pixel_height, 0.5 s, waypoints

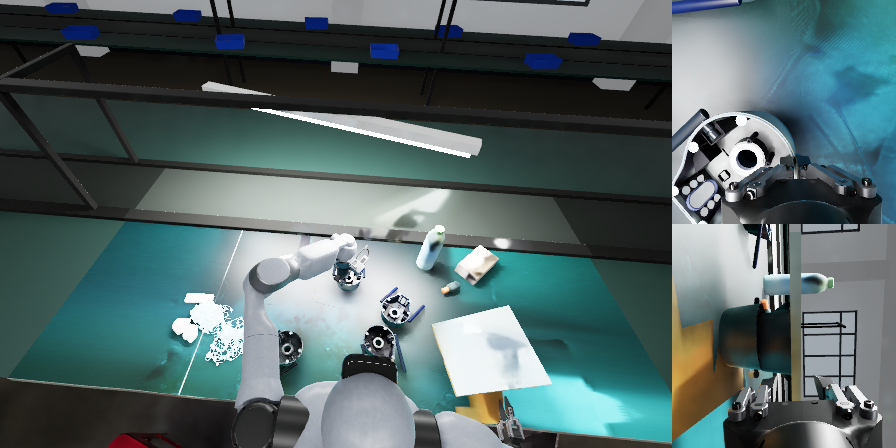R 592 1114 227, 15 4 99, 1 -100 4, 43. L 64 1172 693, 2 100 4, -64 4 -77, 4. Camera 1240, 2 74 67, 100 -3 0

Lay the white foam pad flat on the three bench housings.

R503402126500500500501 L343283081500500498496
